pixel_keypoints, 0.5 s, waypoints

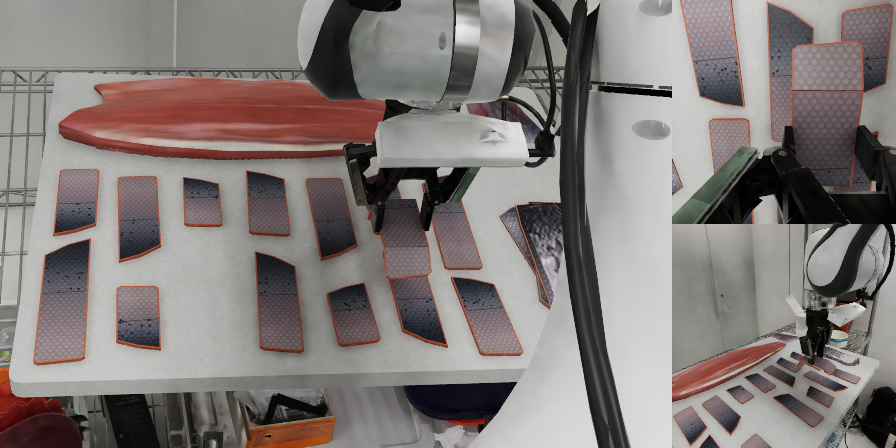R 70 -5 985, -9 74 66, -99 1 -15, 48. Camera 744, 13 -75 -64

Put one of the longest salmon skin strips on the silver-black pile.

R759315570737448559715447565
